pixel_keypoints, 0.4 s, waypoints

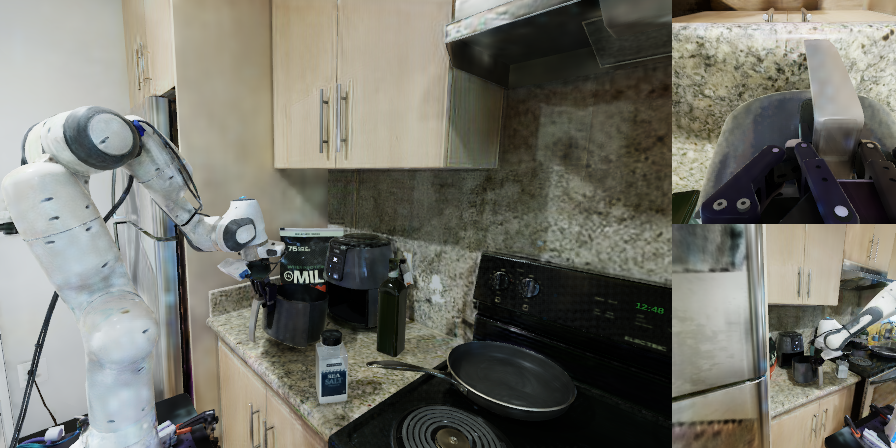R -217 258 1052, 14 95 27, -64 -12 76, 30. Camera 569, 1 -99 -15

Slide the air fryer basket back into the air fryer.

R428570507441620524437618502
